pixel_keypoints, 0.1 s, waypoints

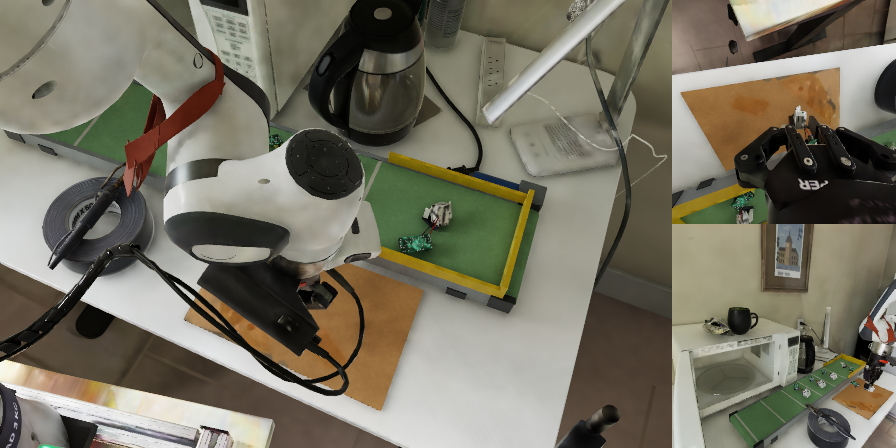R -74 89 813, -19 41 89, -81 -58 10, 29. Camera 818, 0 -53 -85

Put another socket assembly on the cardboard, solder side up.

R444584523436624525426611520
